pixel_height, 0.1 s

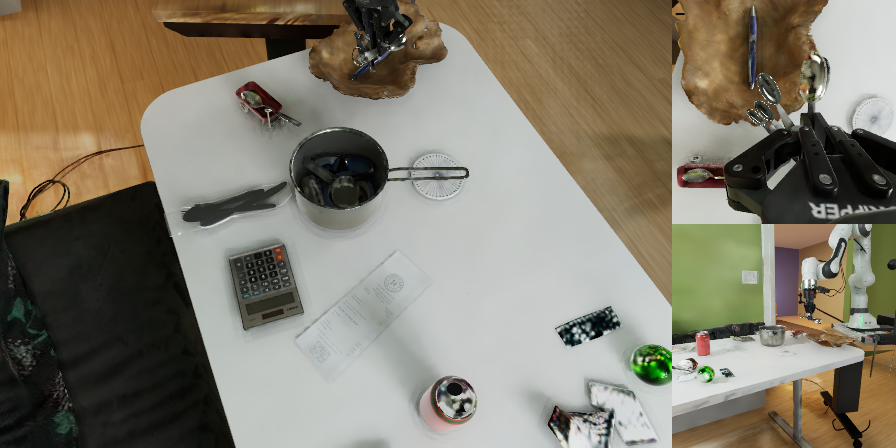R 84 651 702, 14 99 2, 76 -9 -64, 12. Camera 823, 1 89 46, 100 -1 0

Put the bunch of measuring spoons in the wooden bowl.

R381038150516513498489
